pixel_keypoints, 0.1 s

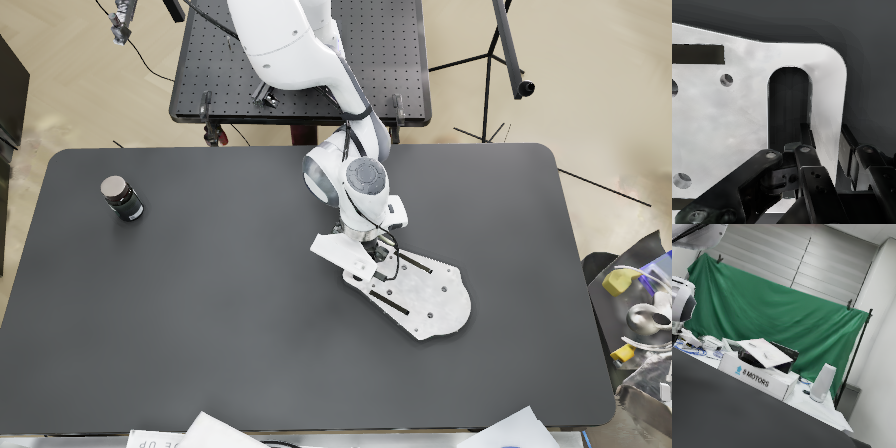R 51 75 1179, 0 46 89, -86 -46 24, 23. Camera 1102, 0 -46 -89

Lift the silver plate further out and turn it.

R525511490526548494518542489
